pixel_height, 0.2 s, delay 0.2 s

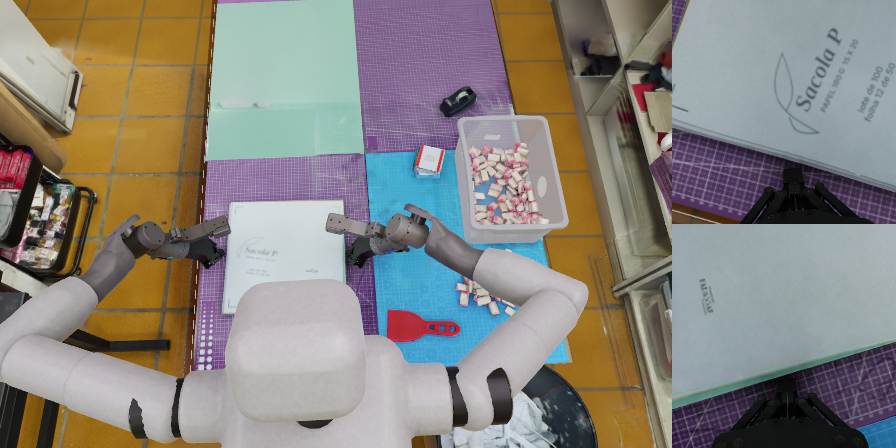R 17 1220 430, -48 87 11, 23 0 97, 0. L -315 1215 433, 46 87 19, 36 2 -93, 0. Camera 1233, -1 92 39, 100 2 0

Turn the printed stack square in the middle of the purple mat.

R343250021500497504500 L226258021499500496500
